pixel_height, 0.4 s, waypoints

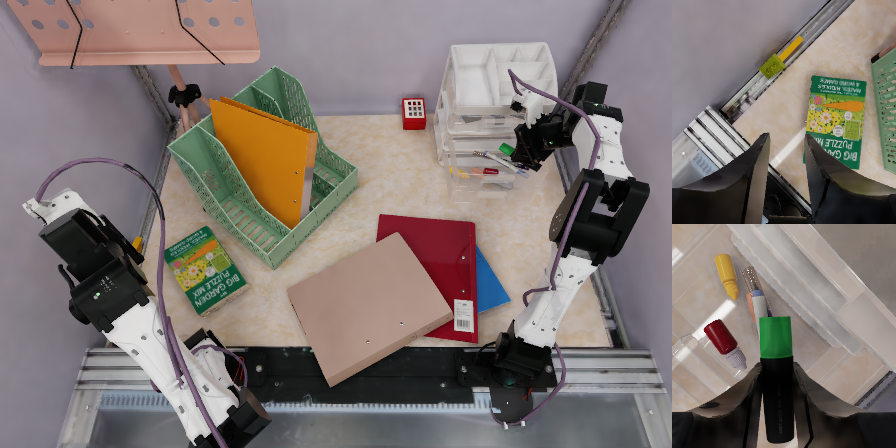R 410 802 650, -46 72 52, 72 -4 69, 27. L -424 650 313, -57 58 59, 72 0 70, 30. Camera 937, -4 87 50, 100 4 0

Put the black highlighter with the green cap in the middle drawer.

R516153123500500500485 L113258287500501500499
